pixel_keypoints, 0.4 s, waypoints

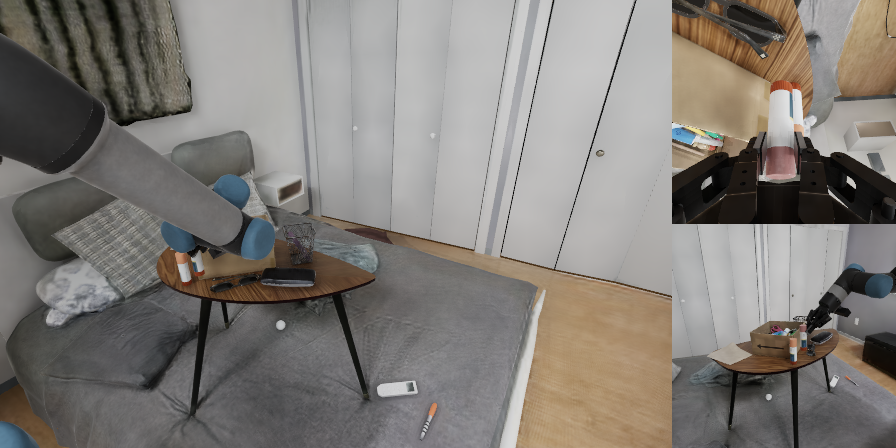R -373 69 941, -53 49 69, -61 34 -71, 24. Camera 572, -2 -91 -41

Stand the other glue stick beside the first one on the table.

R376518508367547498360552516
